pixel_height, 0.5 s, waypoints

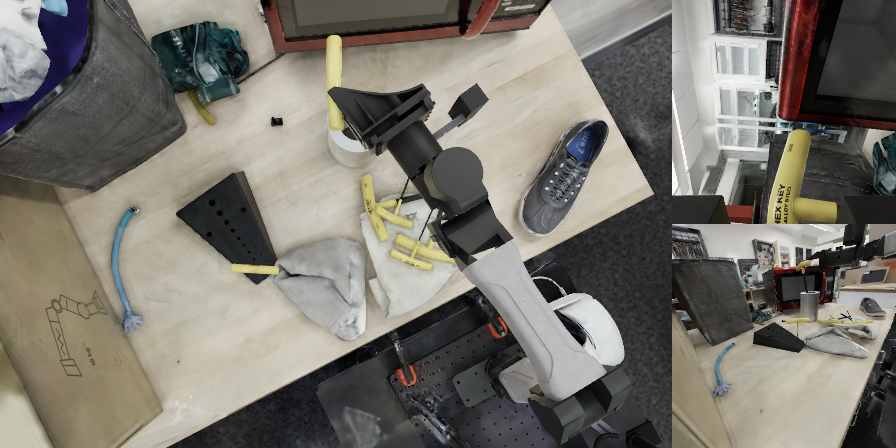R 0 612 190, -57 2 82, 8 100 4, 18. Camera 896, 0 100 4, 100 0 0

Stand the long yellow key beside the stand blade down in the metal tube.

R337100279497500497515
